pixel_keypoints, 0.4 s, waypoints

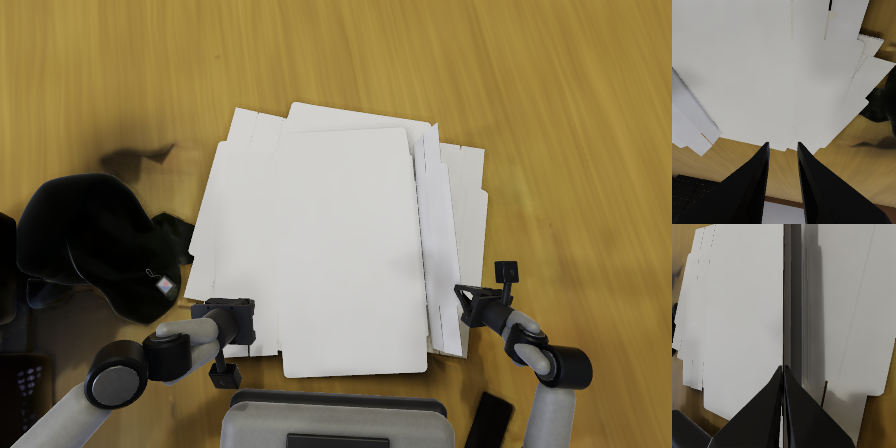R 269 143 787, -43 -34 84, 88 4 47, 2. L -170 150 666, 15 -13 98, -99 2 15, 27. Camera 970, 0 -20 -98

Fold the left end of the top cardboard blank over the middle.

R612647525577601532583600525 L351664670383625638400623630
